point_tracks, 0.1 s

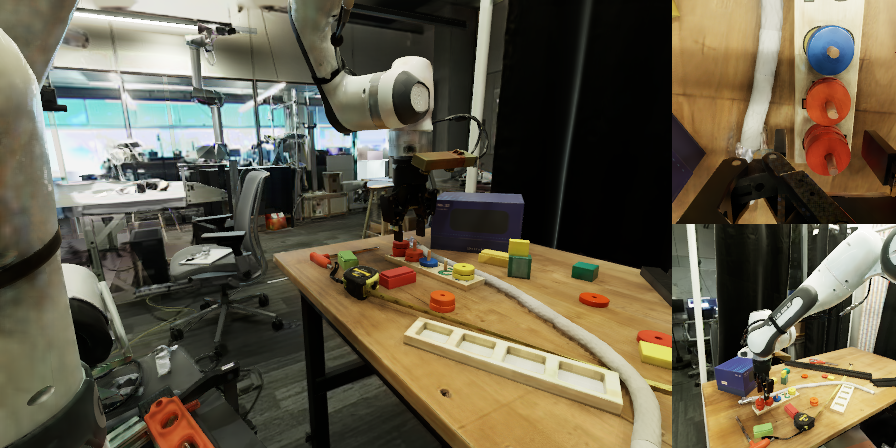R 159 24 714, 5 97 23, -86 16 -49, 56. Camera 246, -3 -98 -22
0: (409.5, 179.6, 0.687)
1: (422.3, 232.3, 0.733)
2: (396.1, 238.5, 0.696)

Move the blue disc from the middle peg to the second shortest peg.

0: (424.4, 179.7, 0.646)
1: (436.0, 236.0, 0.692)
2: (409.6, 242.2, 0.653)
